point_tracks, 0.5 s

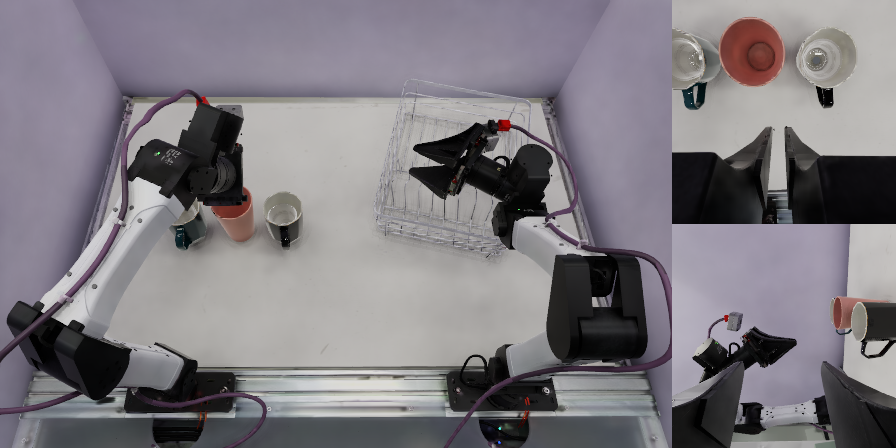R 153 -118 865, -83 -49 27, -2 50 86, 63. L -183 -52 843, 2 -10 99, 100 0 -2, 11. Camera 968, 1 -49 -87
0: (480.4, 190.1, 0.833)
1: (424.4, 144.1, 0.829)
2: (416.6, 172.6, 0.901)
10: (213.5, 197.7, 0.723)
11: (241.1, 194.4, 0.842)
12: (223.8, 194.5, 0.843)

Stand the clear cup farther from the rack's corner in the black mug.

0: (480.5, 190.1, 0.833)
1: (424.5, 144.1, 0.829)
2: (416.6, 172.6, 0.901)
10: (216.9, 198.8, 0.735)
11: (241.1, 197.3, 0.855)
12: (224.1, 197.1, 0.855)
